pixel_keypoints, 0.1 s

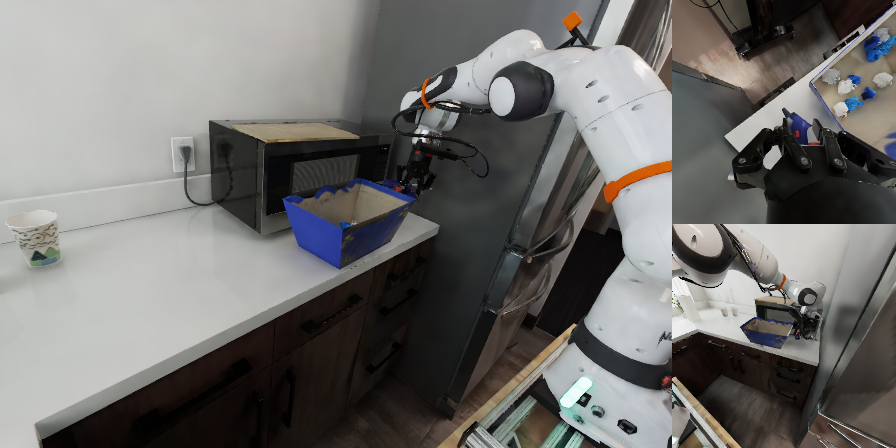R 255 -97 1126, -22 95 20, -96 -17 -23, 48. Camera 496, 13 -90 -43

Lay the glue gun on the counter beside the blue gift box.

R579436526572486524565483532
